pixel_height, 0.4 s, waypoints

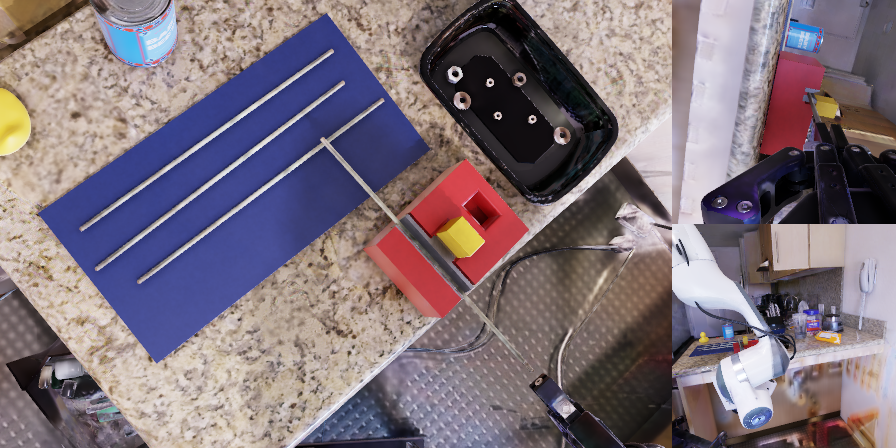R 348 660 -96, -68 0 73, -15 -98 -14, 6. Camera 708, 19 98 11, 98 -19 0

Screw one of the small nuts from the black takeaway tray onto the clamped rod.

R543386048500500500494
